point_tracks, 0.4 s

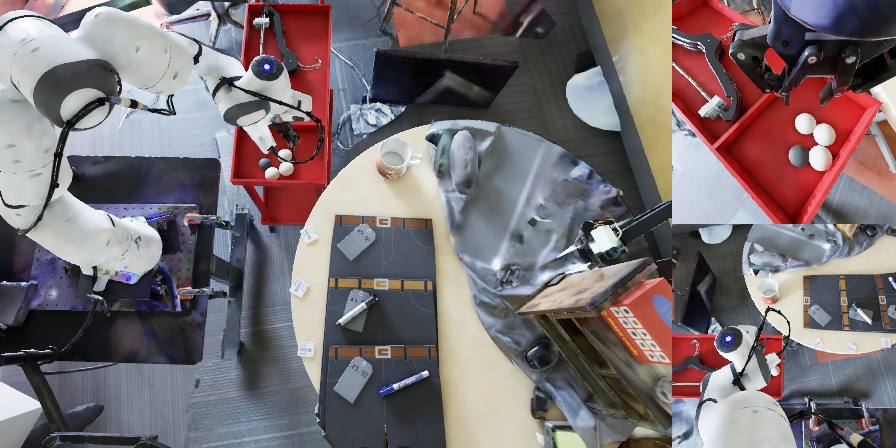R -150 -256 1243, 0 25 97, 62 76 -19, 52. Camera 1197, 0 -24 -97
0: (280.3, 117.5, 1.127)
1: (278.1, 128.7, 1.250)
2: (292.7, 146.3, 1.236)

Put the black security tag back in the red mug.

0: (274.4, 122.5, 1.129)
1: (270.8, 135.5, 1.251)
2: (289.8, 148.7, 1.240)
